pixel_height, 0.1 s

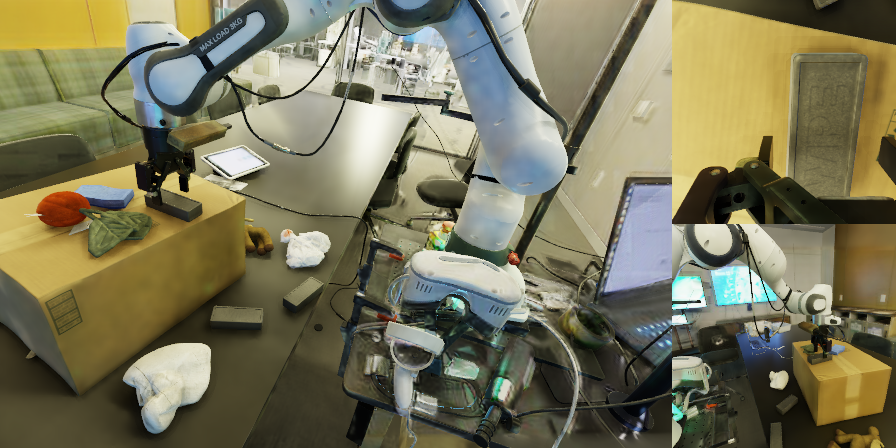R -324 396 671, 1 100 -2, -33 -2 -94, 76. Camera 691, 8 52 85, 99 -15 0

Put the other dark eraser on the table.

R172204274503503502501
